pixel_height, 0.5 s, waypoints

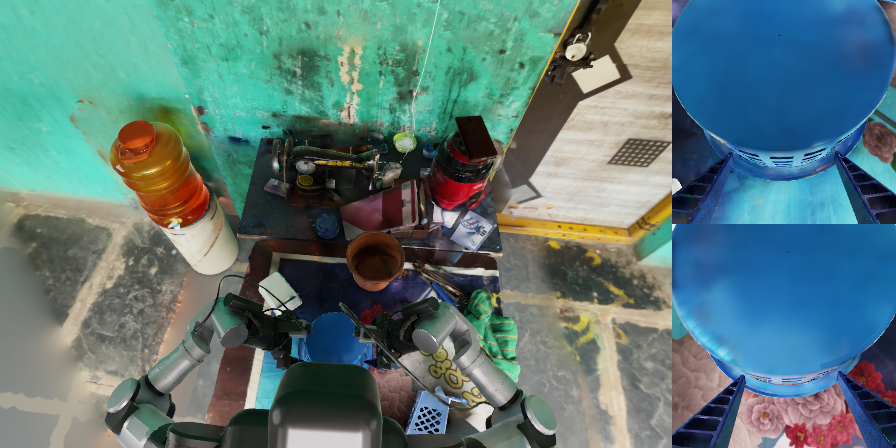R 71 1178 275, -59 81 3, 4 0 100, 86. L -106 1176 279, 64 76 -2, -3 0 -100, 92. Camera 1274, -1 87 50, 100 1 0

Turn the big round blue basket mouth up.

R364343124465504526499 L307341126464498477493
